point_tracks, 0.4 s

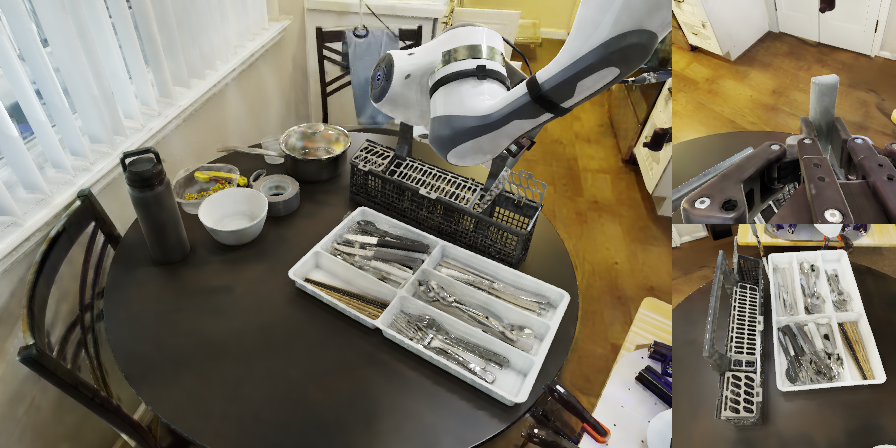R 339 -151 827, 81 14 57, 32 70 -63, 17. Camera 742, -1 -76 -64
0: (482.0, 122.4, 0.759)
1: (517.9, 134.4, 0.839)
2: (529.9, 146.5, 0.815)

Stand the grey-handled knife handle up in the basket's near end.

0: (509.5, 125.9, 0.758)
1: (549.8, 132.0, 0.826)
2: (557.4, 138.4, 0.813)
